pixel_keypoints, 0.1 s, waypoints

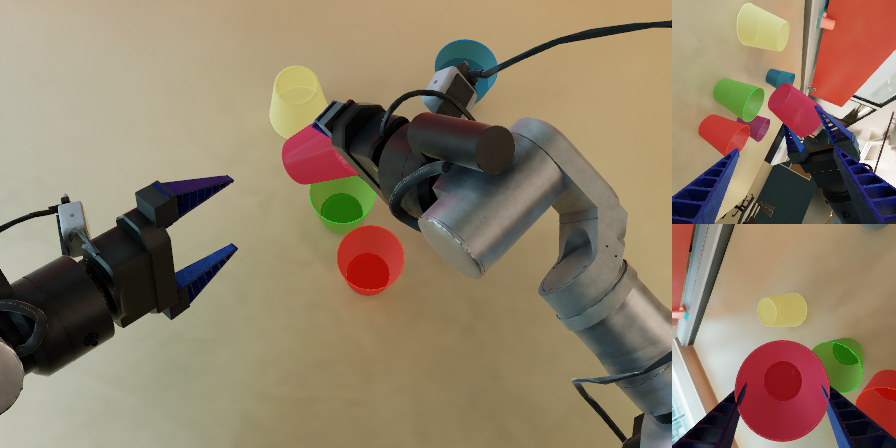R 5 -81 918, -40 -26 88, 62 62 47, 73. L -113 -7 881, 69 -49 53, 4 -70 -71, 95. Camera 1032, 0 -29 -96

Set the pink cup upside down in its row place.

R569474526478390498492444488 L308542521400394523404510517
